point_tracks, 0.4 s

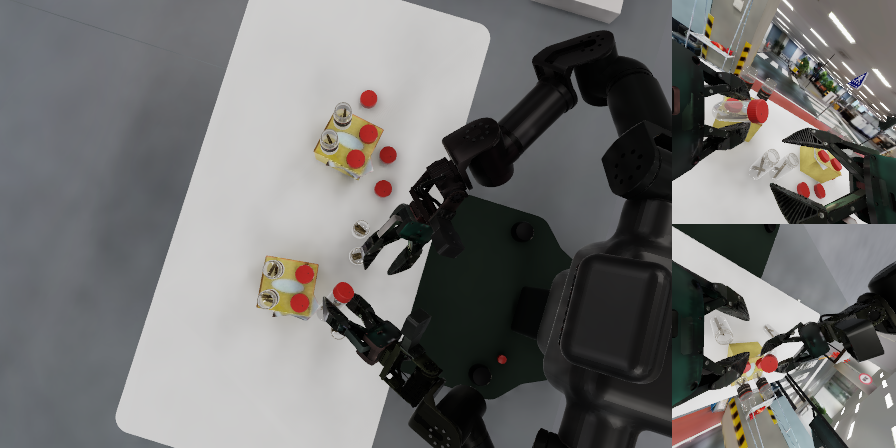R 86 98 1214, -50 71 50, -83 -22 -51, 62. L -8 156 1208, -68 -59 44, 67 -25 70, 39. Camera 1372, 0 -7 -100
0: (408.1, 230.6, 1.155)
1: (391.4, 273.6, 1.236)
2: (360.8, 266.7, 1.193)
10: (372.1, 335.7, 1.156)
11: (341.4, 292.8, 1.229)
12: (322.6, 302.2, 1.188)

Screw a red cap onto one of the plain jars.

0: (408.1, 230.6, 1.155)
1: (391.4, 273.5, 1.236)
2: (360.9, 266.7, 1.193)
10: (349.0, 351.8, 1.121)
11: (319.7, 304.5, 1.187)
12: (303.6, 312.8, 1.160)
